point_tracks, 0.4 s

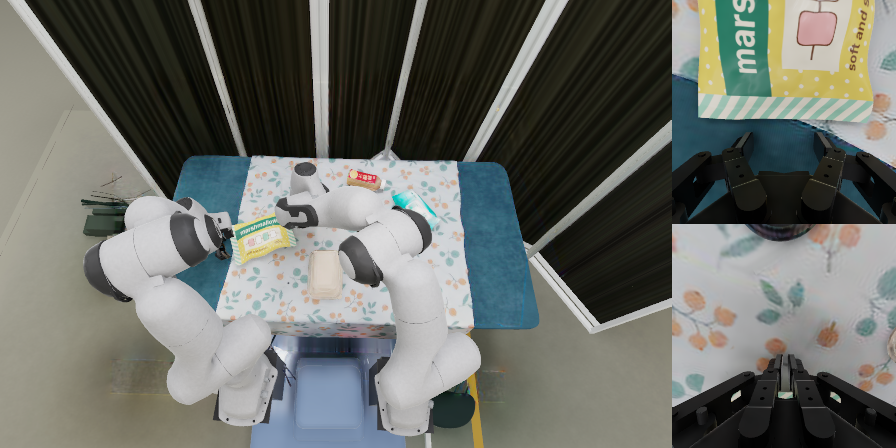R -140 -3 1367, -14 51 85, 35 83 -44, 8. L -418 89 1324, 11 43 90, 34 83 -44, 64. Camera 1237, 2 -47 -88
0: (301.5, 206.1, 1.265)
1: (298.7, 220.3, 1.373)
2: (300.9, 226.2, 1.361)
10: (211.2, 234.8, 1.217)
11: (227.1, 257.4, 1.306)
12: (222.5, 238.2, 1.343)

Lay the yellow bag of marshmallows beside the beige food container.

0: (299.3, 206.6, 1.262)
1: (296.6, 220.8, 1.370)
2: (298.8, 226.8, 1.358)
10: (213.3, 234.3, 1.217)
11: (229.0, 257.0, 1.306)
12: (224.4, 237.8, 1.343)
